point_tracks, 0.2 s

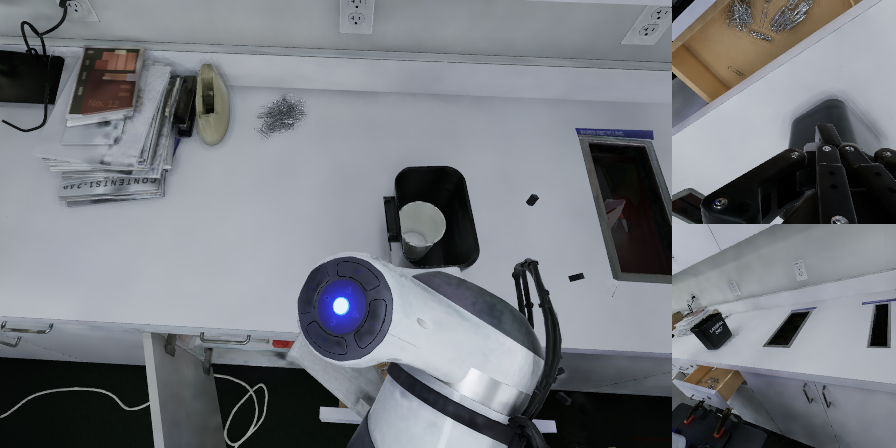R 91 129 609, 25 23 94, -76 -55 34, 0. Camera 792, 0 -45 -89
0: (388.4, 312.2, 0.496)
1: (406.0, 319.5, 0.605)
2: (394.5, 310.8, 0.612)

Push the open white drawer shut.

0: (391.8, 353.5, 0.489)
1: (402.7, 349.6, 0.602)
2: (389.8, 342.5, 0.607)
